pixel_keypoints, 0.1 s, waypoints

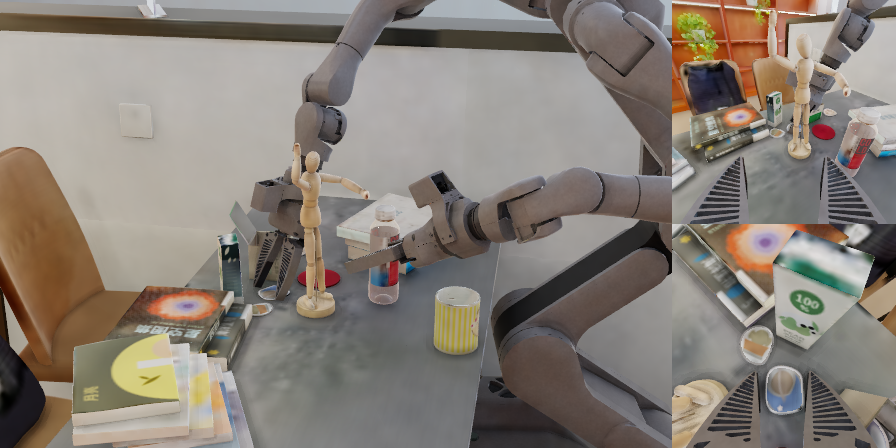R -129 123 1884, -29 95 14, -62 -30 73, 63. L 63 55 1612, -63 24 74, 68 -28 68, 99. Camera 845, 0 -93 -38

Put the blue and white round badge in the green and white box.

R452508501448606500422583502 L587525500561532501513566499
